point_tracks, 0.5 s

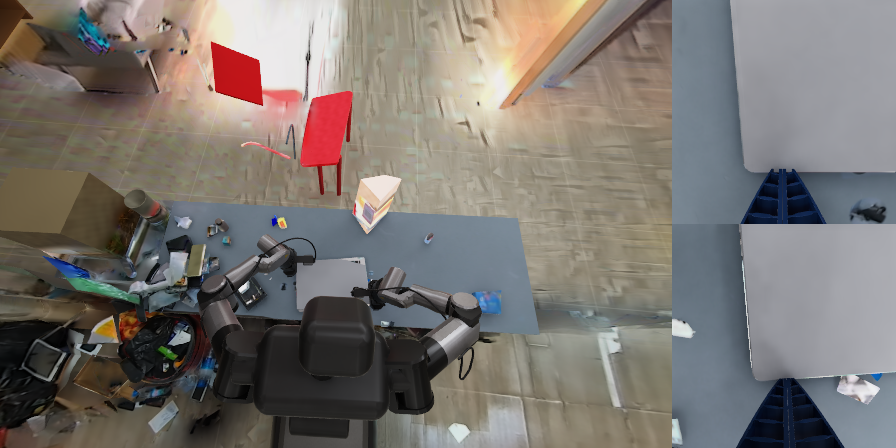R 158 329 1343, -18 39 90, -5 -92 38, 0. L -189 203 1404, 20 36 91, 7 92 -38, 0. Camera 1395, 0 -38 -92
0: (379.6, 292.9, 1.235)
1: (371.5, 300.1, 1.339)
2: (371.1, 295.5, 1.347)
10: (286.4, 261.1, 1.295)
11: (295.5, 269.7, 1.400)
12: (295.4, 265.5, 1.408)

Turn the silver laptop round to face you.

0: (377.2, 296.2, 1.228)
1: (368.7, 302.7, 1.333)
2: (368.6, 298.1, 1.340)
10: (289.8, 258.4, 1.296)
11: (299.0, 267.4, 1.400)
12: (299.2, 263.2, 1.408)
